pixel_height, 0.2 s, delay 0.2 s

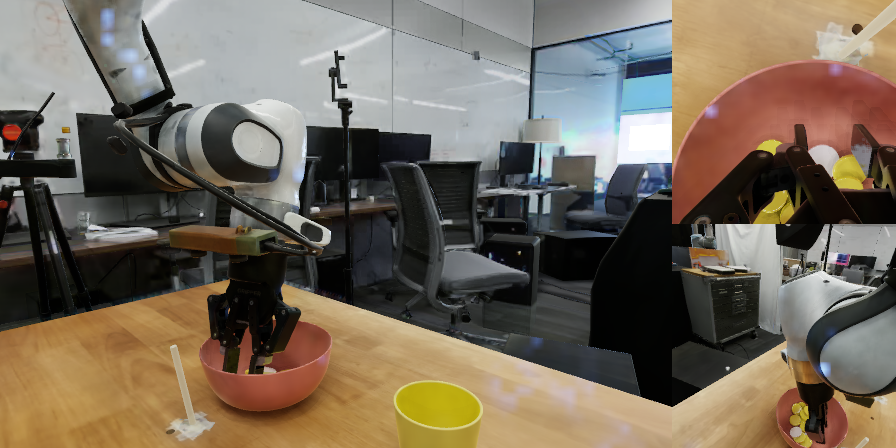R -122 259 500, -13 96 -26, -87 2 50, 40. Camera 296, 0 14 99, 100 2 0

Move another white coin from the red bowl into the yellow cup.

R242383023504503500500
